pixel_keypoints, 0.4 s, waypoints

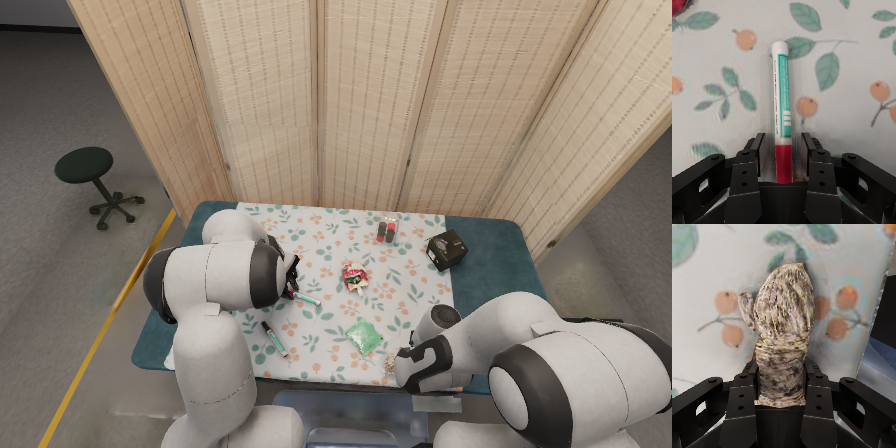R 246 424 1014, -3 64 77, 11 77 -63, 32. L -154 238 1153, 35 71 61, -39 70 -59, 32. Camera 1068, 3 -64 -77

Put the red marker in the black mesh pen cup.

R588683500577699490580708510 L441569500455603508458596492
